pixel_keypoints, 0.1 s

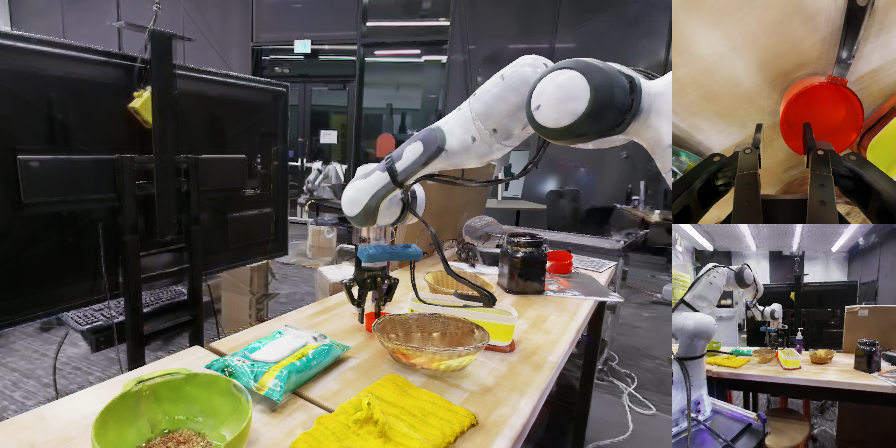R 78 213 956, -1 100 9, 95 -2 32, 35. Camera 420, 3 -98 -18

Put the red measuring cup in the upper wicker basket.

R532566508517643509542640511
